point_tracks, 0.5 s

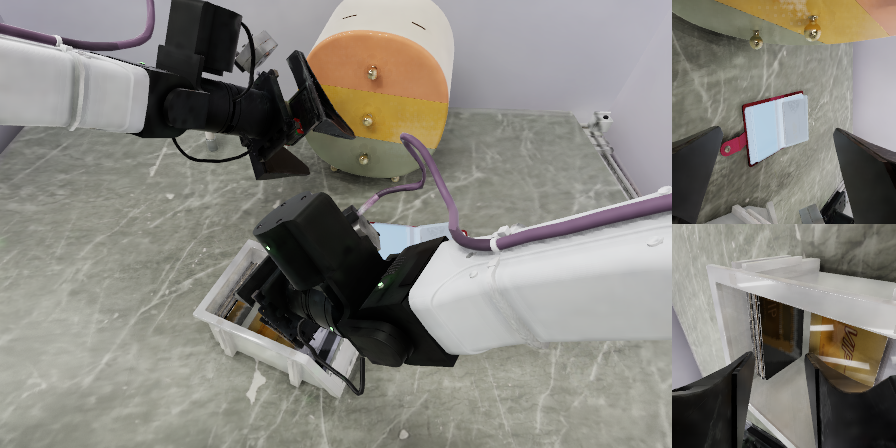R -93 91 504, -48 -1 88, 63 69 35, 44. L -20 -103 573, 69 -3 72, 65 -40 -65, 91. Camera 501, 3 -66 -75
0: (298.0, 321.8, 0.398)
1: (239.1, 283.4, 0.493)
2: (276.2, 316.8, 0.515)
10: (246.5, 137.7, 0.487)
11: (348.8, 125.7, 0.537)
12: (297.1, 167.9, 0.609)

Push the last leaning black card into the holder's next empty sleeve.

0: (297.8, 324.8, 0.401)
1: (239.0, 286.6, 0.495)
2: (276.7, 320.4, 0.517)
10: (246.5, 137.7, 0.487)
11: (349.0, 125.5, 0.537)
12: (296.9, 168.0, 0.609)
